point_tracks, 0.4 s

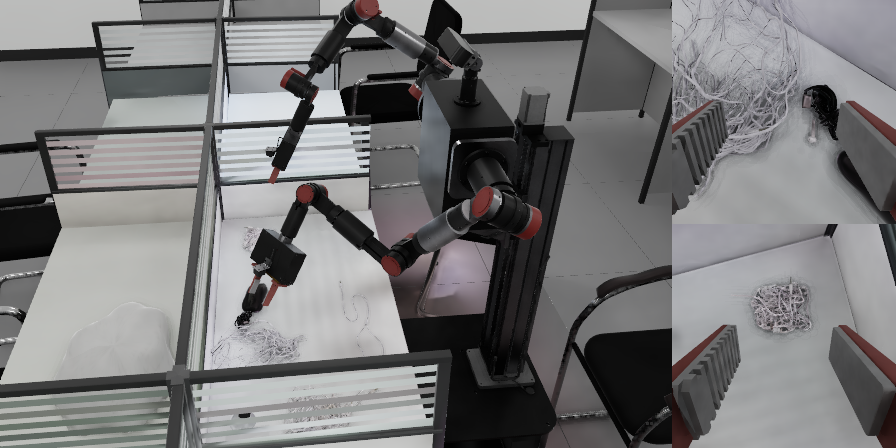R -184 -147 2037, -40 72 56, 16 -55 82, 46. L -198 184 1768, -42 89 19, -64 -44 63, 56. Camera 1275, 0 -83 -56
0: (289.2, 143.4, 1.970)
1: (272.0, 180.4, 2.010)
2: (277.1, 169.7, 2.064)
10: (278.6, 254.3, 1.746)
11: (251.8, 287.6, 1.792)
12: (268.5, 302.4, 1.744)

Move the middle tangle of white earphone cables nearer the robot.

0: (289.2, 143.4, 1.970)
1: (272.0, 180.5, 2.010)
2: (277.1, 169.7, 2.064)
10: (268.5, 275.9, 1.752)
11: (242.1, 308.6, 1.799)
12: (258.3, 323.7, 1.751)
